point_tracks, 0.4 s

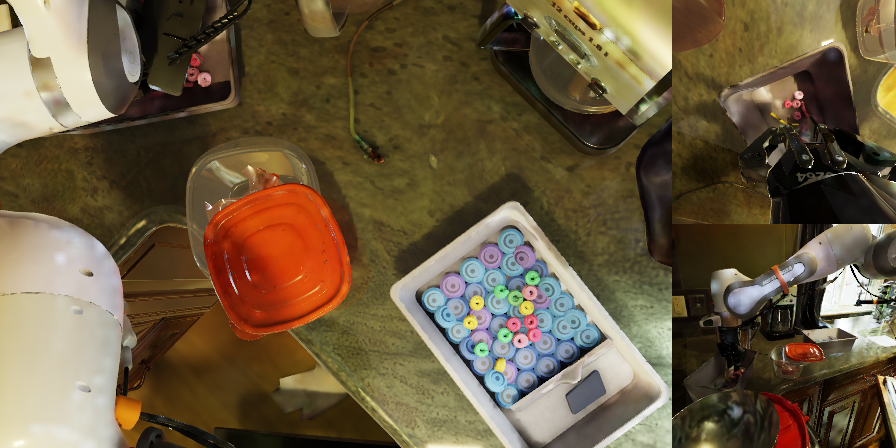R -212 -199 1002, 15 8 99, -26 96 -4, 35. Camera 999, -16 -5 -99
0: (122.1, 29.7, 0.883)
1: (168.2, 39.2, 1.003)
2: (155.8, 82.6, 1.000)

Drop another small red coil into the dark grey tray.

0: (117.4, 24.7, 0.885)
1: (163.8, 32.3, 1.004)
2: (152.1, 76.0, 1.003)
